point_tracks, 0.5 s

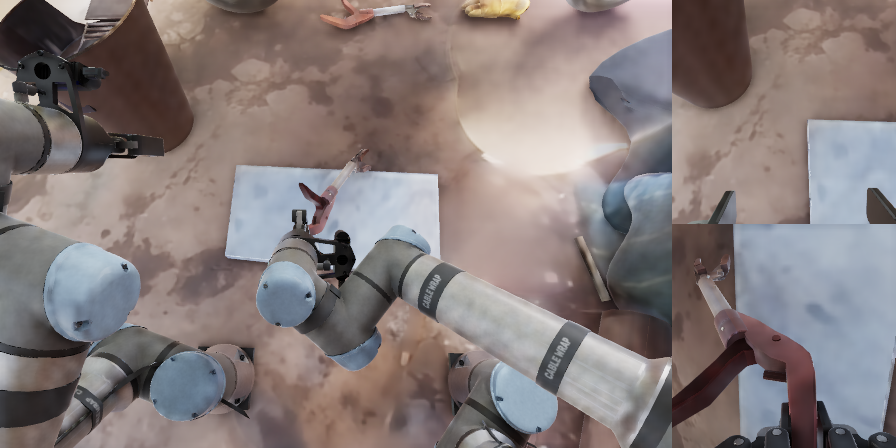R -70 18 751, -1 -25 97, -2 97 25, 20. L -334 -123 580, 0 -15 99, 100 0 0, 88. Camera 920, -1 -34 -94
0: (298.1, 250.3, 0.635)
1: (303.1, 223.2, 0.746)
2: (303.2, 241.2, 0.756)
10: (80.1, 143.9, 0.461)
11: (165.4, 149.2, 0.580)
12: (100.1, 148.9, 0.580)

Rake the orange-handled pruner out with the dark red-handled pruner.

0: (296.5, 214.3, 0.609)
1: (300.2, 187.6, 0.715)
2: (298.0, 196.7, 0.722)
